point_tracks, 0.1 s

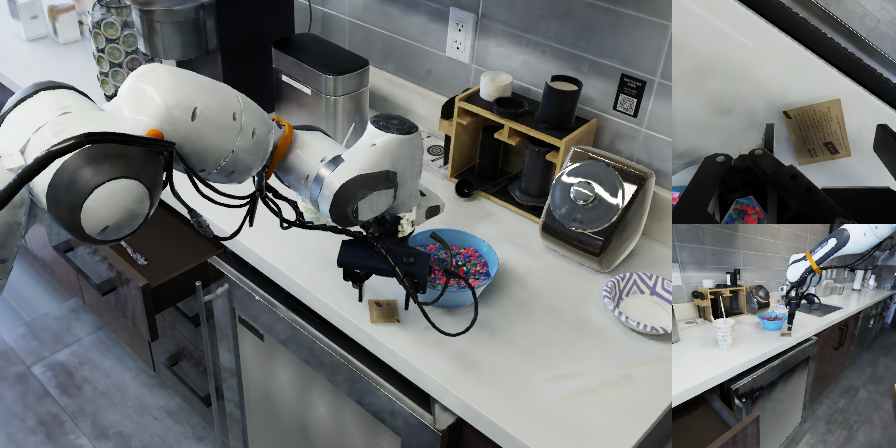R 81 128 1255, 0 78 62, -97 -14 19, 73. Camera 884, 0 -81 -59
0: (387.2, 245.8, 1.180)
1: (412.1, 305.1, 1.246)
2: (357.1, 296.0, 1.264)

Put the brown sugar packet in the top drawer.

0: (387.3, 246.6, 1.182)
1: (412.3, 305.6, 1.248)
2: (357.8, 296.7, 1.266)
